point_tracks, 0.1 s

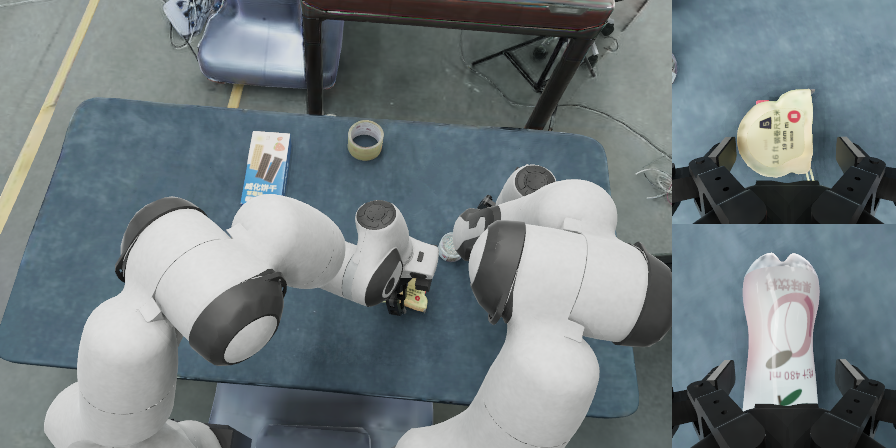R 398 1 1243, 15 23 96, 82 52 -25, 85. L 156 150 1177, 26 51 82, -28 85 -44, 85. Camera 1162, 1 -44 -90
0: (514.5, 211.9, 1.128)
1: (485.7, 213.2, 1.256)
2: (525.8, 236.3, 1.230)
10: (396.9, 267.7, 1.079)
11: (400.6, 313.5, 1.154)
12: (411.3, 270.6, 1.200)

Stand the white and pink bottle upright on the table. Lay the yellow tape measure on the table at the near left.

0: (513.4, 210.7, 1.151)
1: (485.3, 211.0, 1.280)
2: (524.4, 234.0, 1.254)
10: (401.3, 268.2, 1.095)
11: (405.6, 312.8, 1.171)
12: (415.7, 270.2, 1.216)
